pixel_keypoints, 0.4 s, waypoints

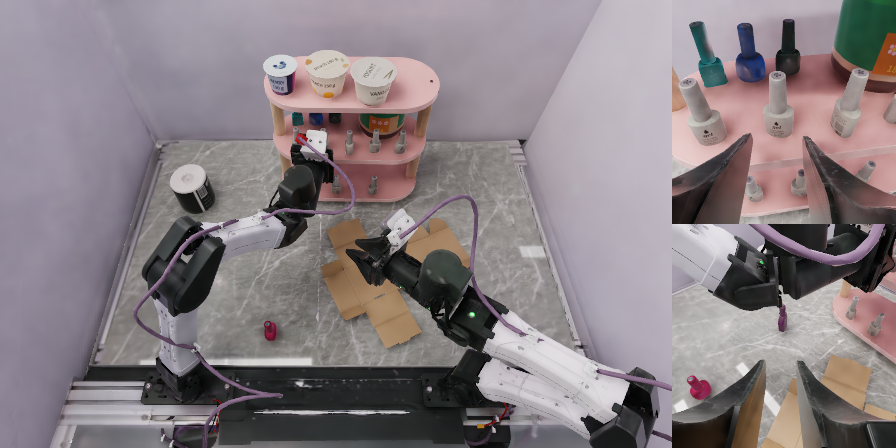R 38 43 781, -75 -54 38, 66 -63 41, 27. L -39 -175 984, 17 -86 48, 99 14 -10, 42. Camera 966, 0 -54 -84

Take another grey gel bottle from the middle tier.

R571589500513544501526523498 L477439537501384536474378537
